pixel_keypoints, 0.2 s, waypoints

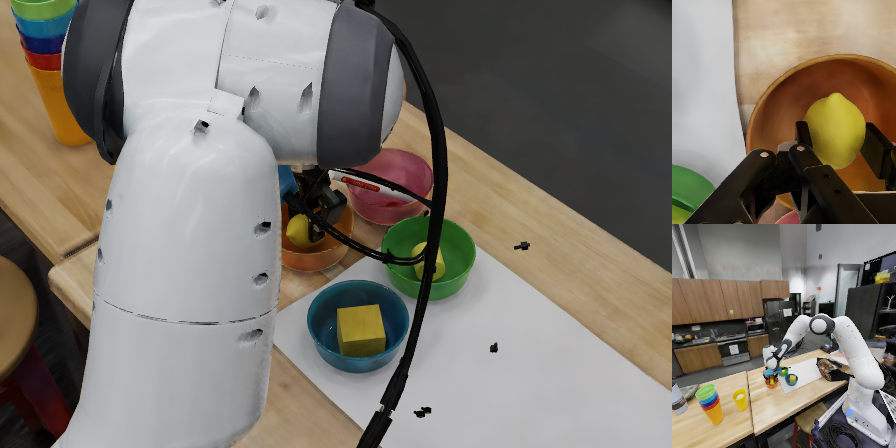R -38 -1 1284, 0 70 71, -60 -57 56, 41. Camera 965, 0 -70 -71

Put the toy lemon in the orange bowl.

R469393500476504509466491492
